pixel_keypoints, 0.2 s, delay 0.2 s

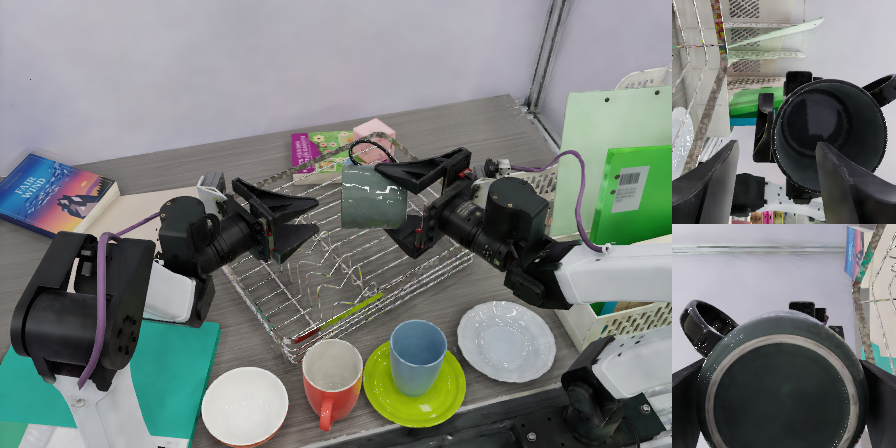R 70 -44 938, -68 -52 52, 1 70 72, 88. L -42 -13 964, 75 -48 46, -1 -71 -71, 47. Camera 890, 0 -69 -72

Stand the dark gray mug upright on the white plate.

R616523502550431521549483488 L404549501470460500472513503
